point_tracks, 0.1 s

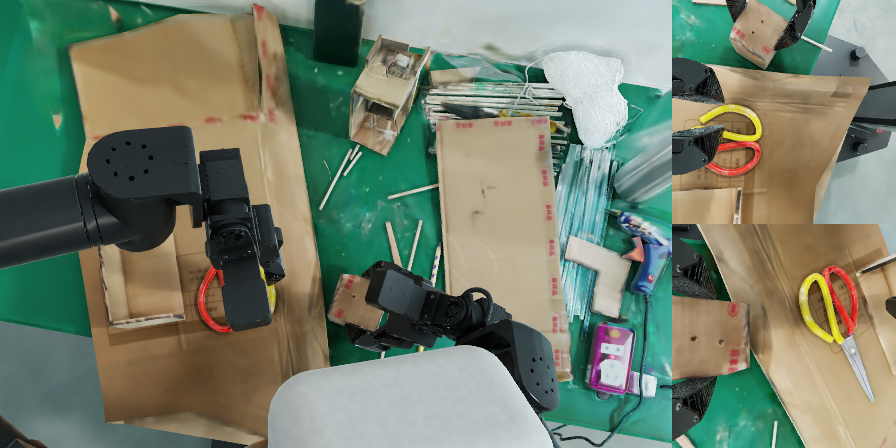R 30 117 1092, -58 -3 81, 33 -92 20, 71. L -106 78 976, 3 45 89, -98 18 -5, 20. Camera 1146, 0 -21 -98
0: (408.4, 311.4, 0.995)
1: (346.2, 330.0, 1.083)
2: (365.5, 273.2, 1.102)
10: (244.4, 243.6, 0.869)
11: (242.8, 284.3, 0.975)
12: (272.2, 278.7, 0.977)

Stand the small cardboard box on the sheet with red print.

0: (409.5, 310.8, 0.984)
1: (347.0, 328.6, 1.073)
2: (365.8, 273.6, 1.091)
10: (244.6, 243.6, 0.870)
11: (243.0, 284.1, 0.975)
12: (272.1, 278.7, 0.978)
